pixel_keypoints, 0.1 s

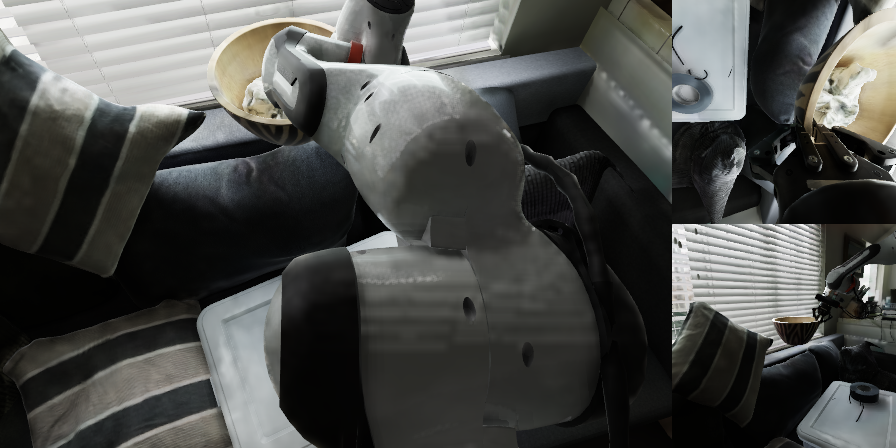R -20 -208 849, -24 19 95, -53 -85 4, 15. Camera 1179, 0 -53 -85

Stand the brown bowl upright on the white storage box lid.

R505295508493348507487334506
